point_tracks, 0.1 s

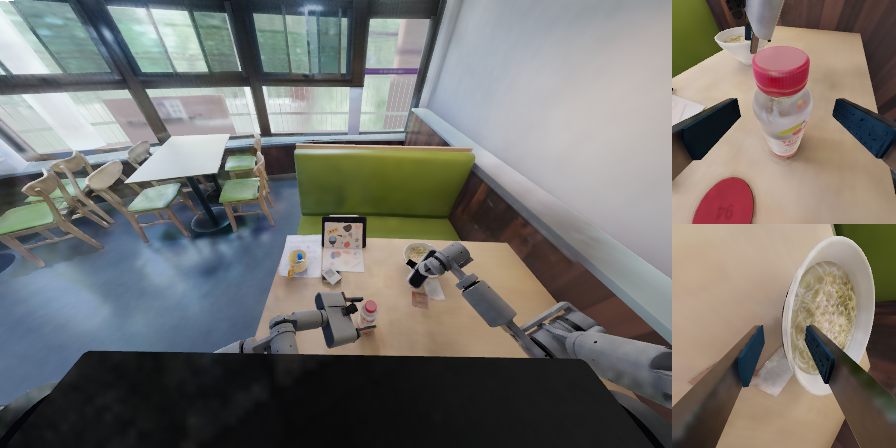R 367 217 867, 20 28 94, 62 -78 10, 42. L 107 321 678, 81 18 56, 33 65 -68, 94. Base. Camera 843, 1 -73 -68
0: (421.4, 269.6, 0.755)
1: (411.7, 276.3, 0.864)
2: (419.4, 265.6, 0.870)
10: (338.9, 316.2, 0.611)
11: (372.8, 329.2, 0.639)
12: (359.0, 298.3, 0.717)
base: (0.000, 0.000, 0.000)

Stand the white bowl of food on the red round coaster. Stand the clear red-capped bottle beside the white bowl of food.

0: (420.7, 269.7, 0.765)
1: (411.3, 276.2, 0.875)
2: (418.8, 265.8, 0.881)
10: (341.0, 317.4, 0.620)
11: (374.4, 330.3, 0.648)
12: (360.5, 299.7, 0.726)
